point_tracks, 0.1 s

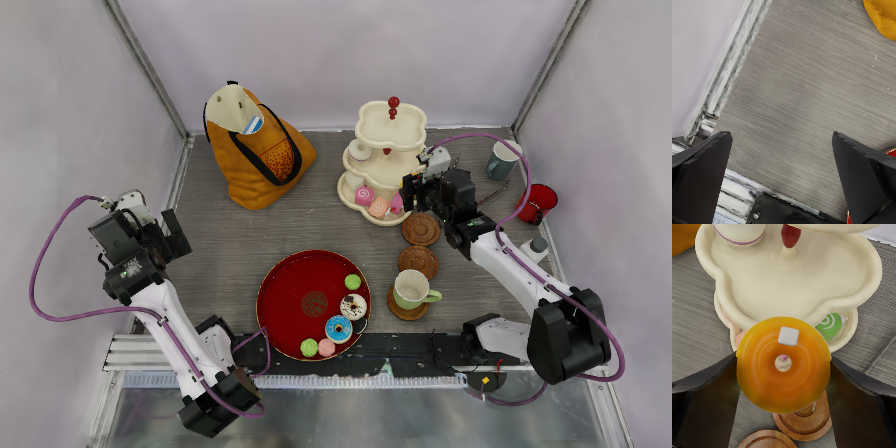R 196 -94 925, -33 -57 75, 93 -35 14, 61. L -390 51 820, -30 -27 92, 91 -38 18, 84. Camera 963, -4 -50 -86
0: (440.1, 212.9, 0.835)
1: (399.5, 192.1, 0.919)
2: (428.5, 181.4, 0.930)
10: (152.4, 267.6, 0.710)
11: (184.0, 238.1, 0.829)
12: (137.8, 256.2, 0.810)

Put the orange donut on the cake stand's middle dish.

0: (438.3, 205.7, 0.834)
1: (398.4, 183.4, 0.913)
2: (424.8, 173.3, 0.925)
10: (152.5, 267.6, 0.710)
11: (184.0, 238.1, 0.829)
12: (137.9, 256.2, 0.810)
